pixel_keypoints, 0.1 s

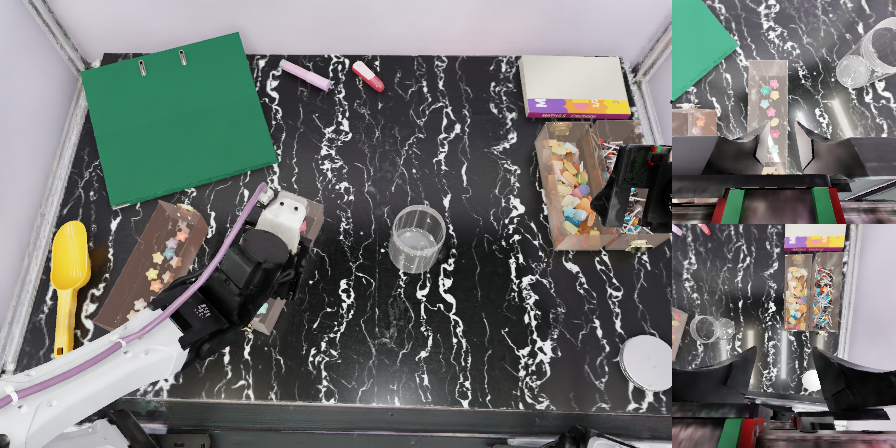R 389 -31 681, -5 -33 94, 100 1 6, 87. L -79 51 796, 29 -42 86, 92 36 -14, 43. Camera 850, -2 -42 -91

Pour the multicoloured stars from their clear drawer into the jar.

R858505488758456488836455489 L419611502471555497437535499
